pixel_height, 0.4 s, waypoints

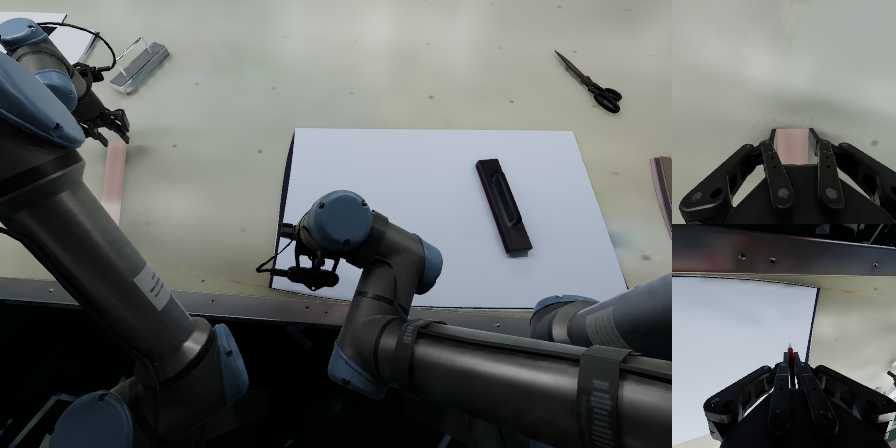R -61 656 280, -22 93 31, -97 -25 6, 10. L -604 724 599, 0 100 0, 98 0 19, 51. Camera 748, 0 90 43, 100 0 0

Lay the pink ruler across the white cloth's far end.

R308238093500500500490 L112136041500500500494
